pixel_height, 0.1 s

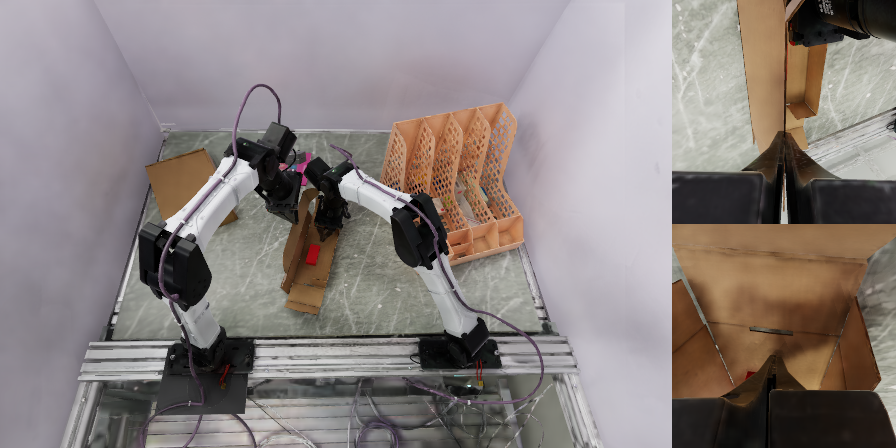R 0 934 519, -14 99 3, 97 14 -19, 0. L -70 766 475, 35 92 17, 93 -32 -20, 1. Camera 949, 3 86 51, 100 -4 0

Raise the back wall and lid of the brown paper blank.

R325240000498500495500 L295216190500498501499
